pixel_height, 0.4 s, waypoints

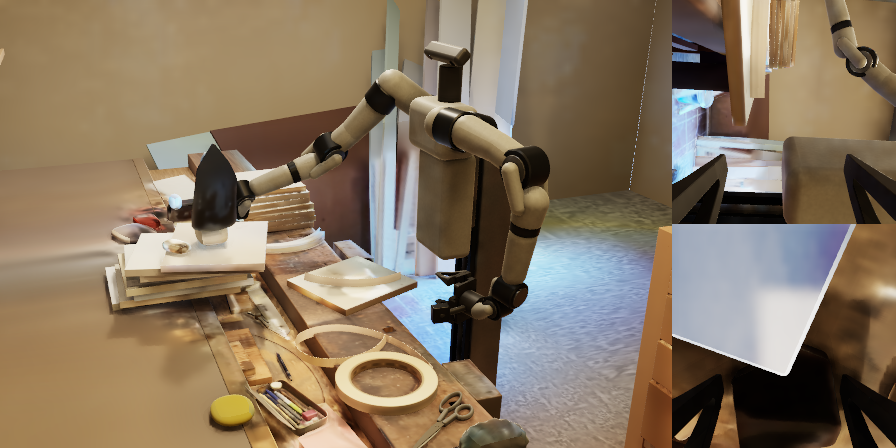R -320 898 2064, -6 99 -13, -65 6 76, 74. L 259 786 1689, -60 -1 80, -5 -100 -5, 74. Camera 913, 0 34 94, 100 0 0

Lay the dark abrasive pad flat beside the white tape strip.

R230269015500500500498 L440288127500500500499
